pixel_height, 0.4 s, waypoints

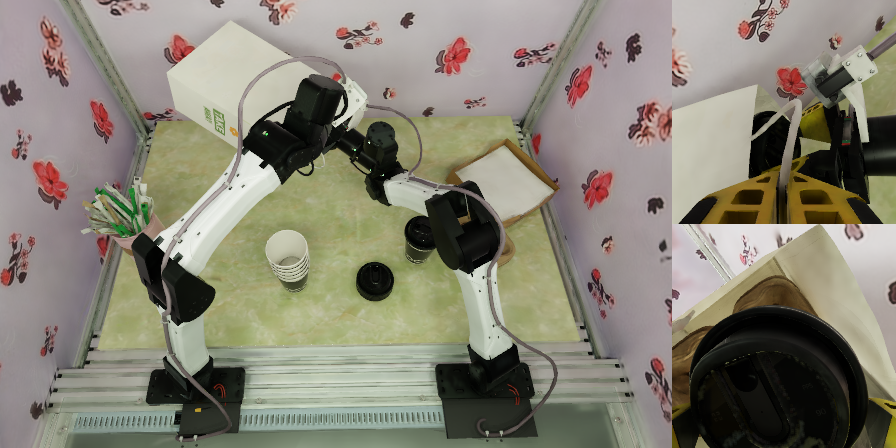R -54 699 702, -78 -18 59, 41 57 71, 84. L -25 599 613, 14 47 87, 69 59 -43, 3. Camera 965, 0 86 51, 100 0 0

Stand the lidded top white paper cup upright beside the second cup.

R314116264498500497499 L324111366500500500497
